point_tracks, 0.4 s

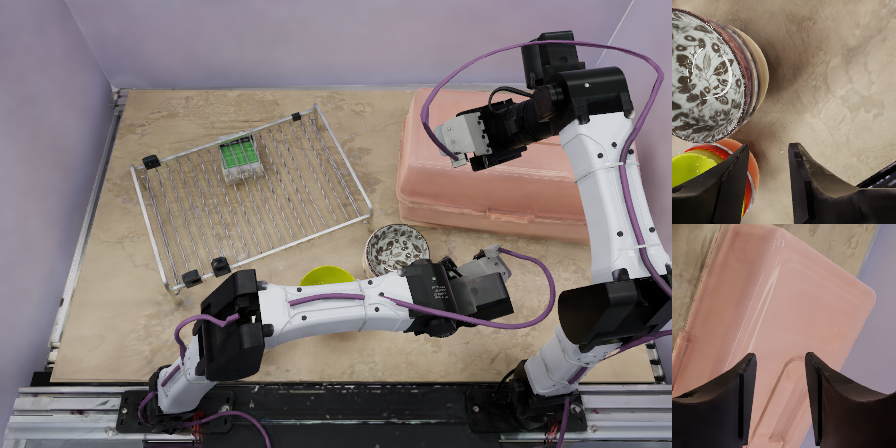R 222 -131 831, -51 13 85, -30 -95 -4, 36. L 143 125 885, 17 -10 98, 59 81 -2, 31. Camera 966, -2 -48 -88
0: (537.6, 120.0, 0.729)
1: (479.7, 158.9, 0.832)
2: (469.5, 125.6, 0.830)
10: (418.8, 316.9, 0.767)
11: (428.6, 309.6, 0.884)
12: (410.8, 285.4, 0.885)

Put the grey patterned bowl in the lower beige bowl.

0: (537.6, 120.0, 0.729)
1: (479.6, 159.0, 0.832)
2: (469.3, 125.6, 0.830)
10: (417.9, 309.4, 0.767)
11: (426.8, 298.8, 0.885)
12: (408.5, 275.0, 0.884)
